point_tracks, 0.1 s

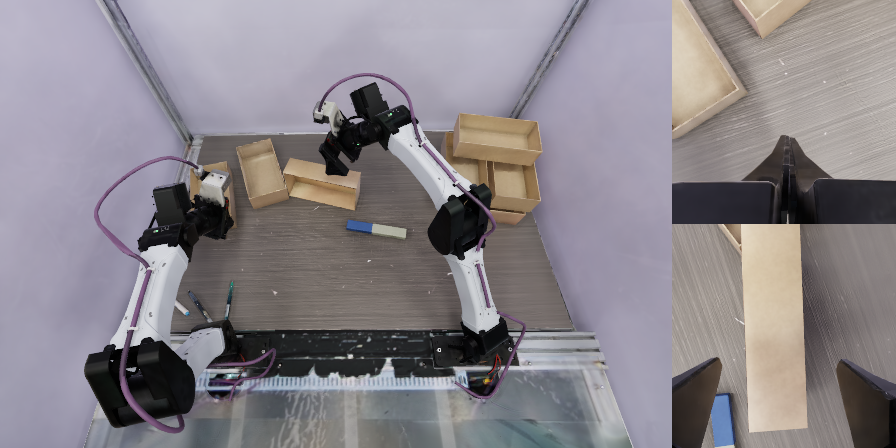R -7 -180 866, -71 10 70, 31 -85 43, 88. L -274 -8 819, 27 -30 91, 94 28 -19, 0. Camera 856, -3 -49 -87
0: (367.7, 145.6, 0.782)
1: (327.1, 173.2, 0.842)
2: (339.4, 142.9, 0.889)
10: (198.6, 236.8, 0.709)
11: (233.0, 221.9, 0.817)
12: (226.2, 219.7, 0.820)

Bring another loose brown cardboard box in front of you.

0: (366.2, 151.4, 0.808)
1: (327.6, 179.9, 0.866)
2: (338.8, 150.9, 0.918)
10: (198.5, 236.7, 0.709)
11: (233.0, 221.8, 0.817)
12: (226.1, 219.7, 0.820)
